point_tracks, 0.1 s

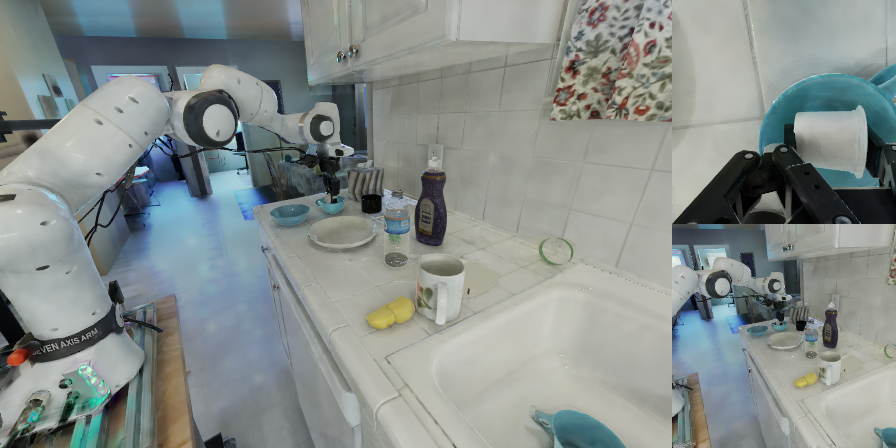R -15 -91 1068, 6 93 37, -31 -33 89, 49. Camera 376, -7 -92 -38
0: (329.9, 169.4, 1.023)
1: (334.9, 202.7, 1.037)
2: (329.6, 198.2, 1.098)

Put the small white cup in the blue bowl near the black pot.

0: (330.2, 171.1, 1.027)
1: (333.7, 202.8, 1.061)
2: (331.5, 200.8, 1.086)
